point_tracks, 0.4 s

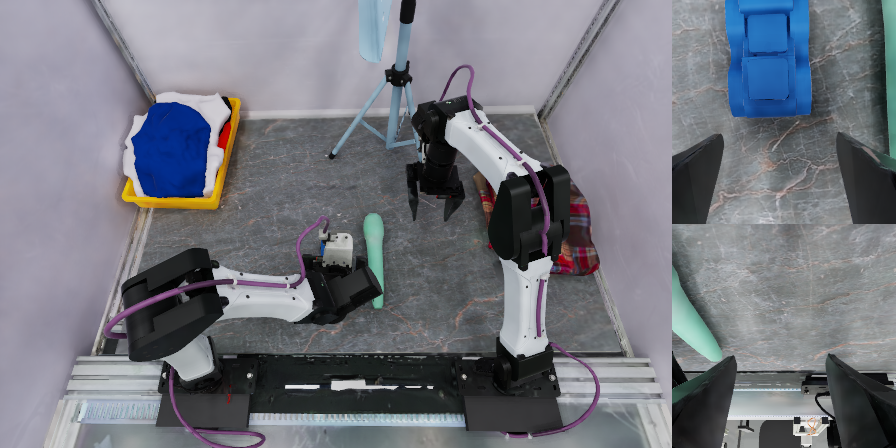R 213 -24 860, 1 60 80, 100 2 -3, 66. L -4 126 872, 3 -33 95, 100 3 -2, 83. Camera 854, -3 -49 -87
0: (440.9, 176.3, 0.764)
1: (410.8, 213.1, 0.861)
2: (449.0, 213.9, 0.859)
10: (332.5, 306.1, 0.759)
11: (356.7, 279.3, 0.871)
12: (312.0, 277.7, 0.873)

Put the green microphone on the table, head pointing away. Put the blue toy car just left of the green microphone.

0: (440.2, 178.2, 0.768)
1: (411.1, 215.4, 0.864)
2: (449.8, 215.3, 0.861)
10: (330.9, 311.9, 0.733)
11: (356.0, 282.1, 0.844)
12: (309.5, 281.9, 0.847)
